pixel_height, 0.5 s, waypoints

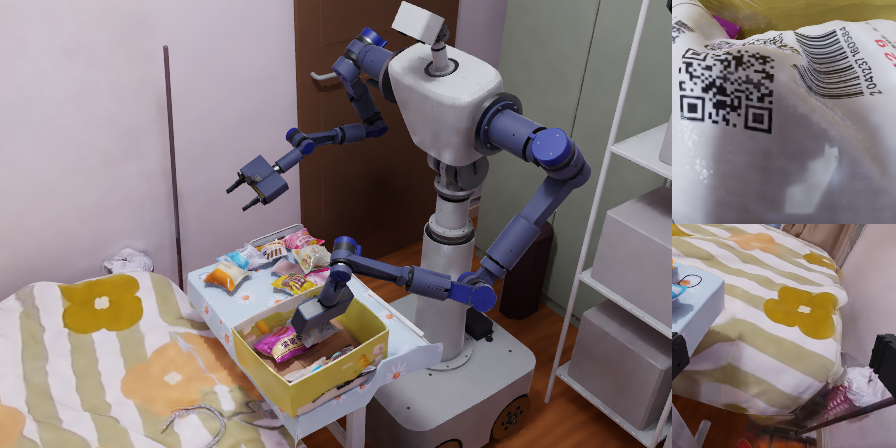R -312 1190 1882, -77 37 -52, -62 -28 73, 82. L -62 1259 1359, -26 91 34, 80 0 60, 63. Camera 1315, 0 56 83, 100 0 0

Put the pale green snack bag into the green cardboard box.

R238199125500500500500 L311288174497503498519
